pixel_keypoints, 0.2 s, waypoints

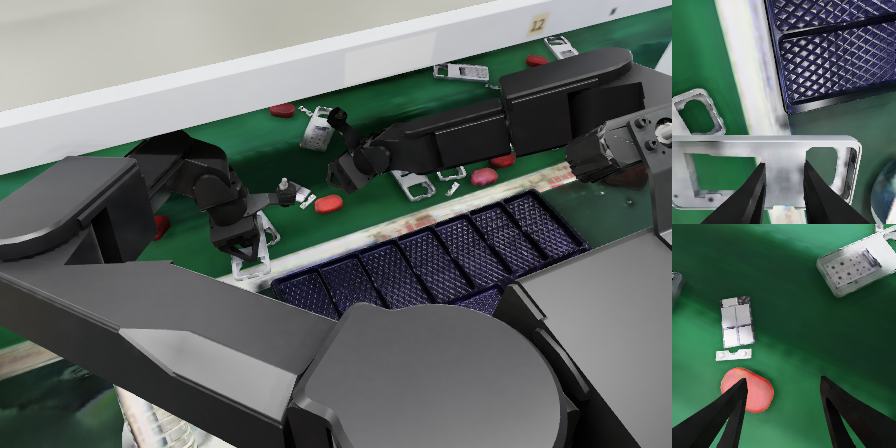R 10 -99 967, -49 17 85, 65 -58 49, 56. L -140 43 813, 22 68 70, 23 67 -71, 26. Camera 747, 0 -64 -77

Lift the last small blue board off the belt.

R537398495488442493515407496 L378451517407539523403513516
